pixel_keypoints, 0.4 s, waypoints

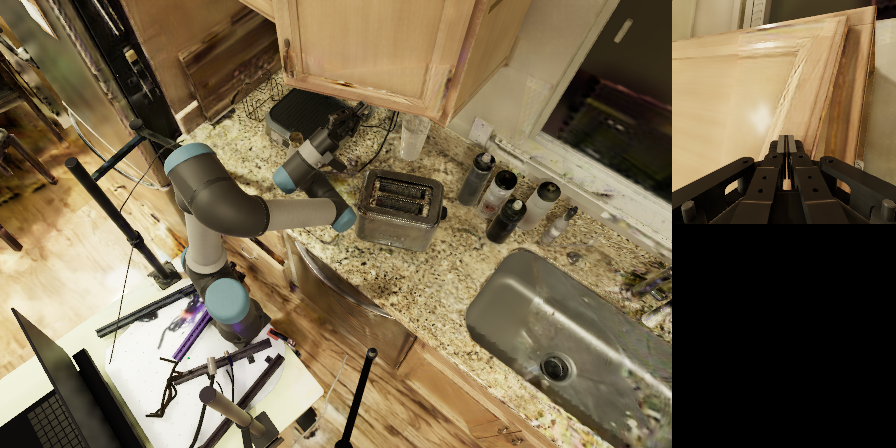R 64 -303 1203, 72 -65 -23, 42 15 89, 1. Camera 1435, 0 -46 -89

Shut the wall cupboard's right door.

R493357500526310513527312508
